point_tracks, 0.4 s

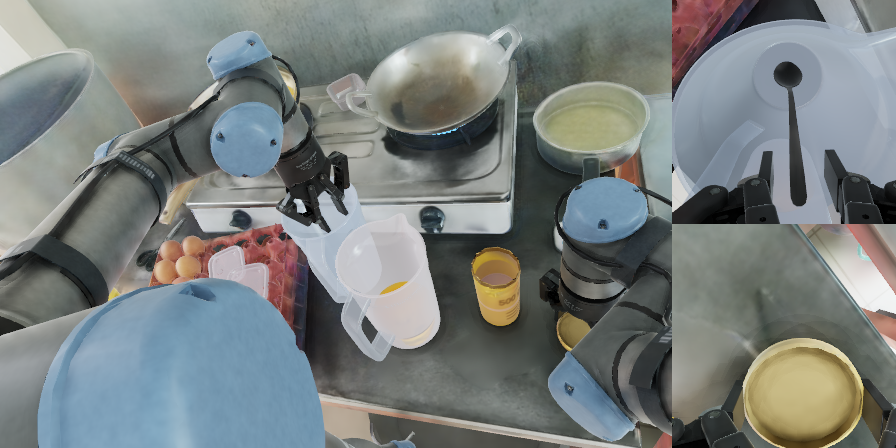R 378 167 730, 31 60 74, 56 51 -65, 75. L -6 -11 793, 38 64 67, 68 -68 26, 37. Camera 778, -31 -60 -74
0: (589.5, 295.0, 0.642)
1: (556.7, 313.6, 0.761)
2: (612.5, 354.7, 0.699)
10: (301.8, 164.8, 0.713)
11: (344.2, 205.7, 0.801)
12: (320.8, 228.7, 0.786)

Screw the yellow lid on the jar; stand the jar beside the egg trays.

0: (616.4, 267.6, 0.561)
1: (558.6, 278.3, 0.684)
2: (607.3, 319.5, 0.651)
10: (288.5, 116.5, 0.650)
11: (343.7, 166.9, 0.728)
12: (314.9, 194.7, 0.712)
